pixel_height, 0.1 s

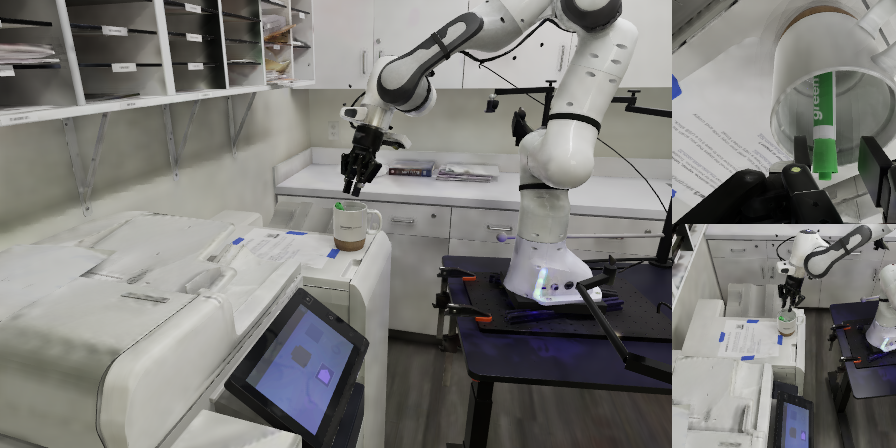R 39 318 1114, -30 93 -23, 60 0 -80, 33. Camera 454, 0 35 94, 100 1 0

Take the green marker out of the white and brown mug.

R348204101501506498501
